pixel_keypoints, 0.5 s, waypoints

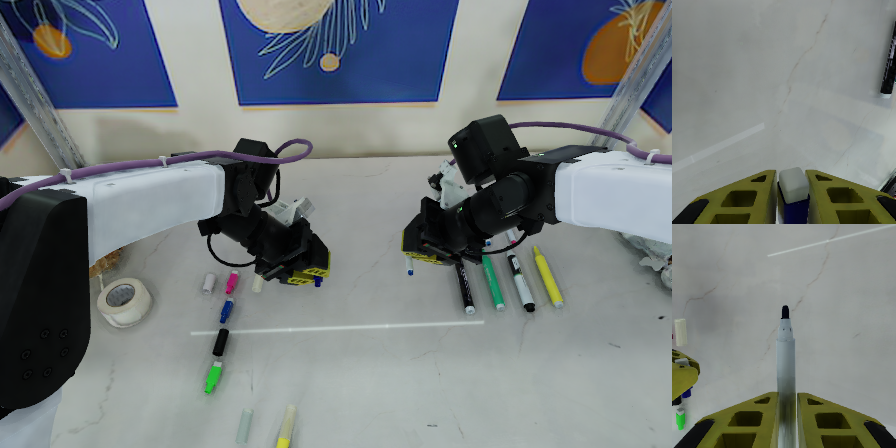R 115 41 596, -48 37 80, 86 36 36, 8. L -24 77 609, 66 52 54, 75 -44 -49, 13. Camera 560, 0 -68 -73

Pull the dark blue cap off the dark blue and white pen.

R622429679595489673606489656 L402523453429600505416600482
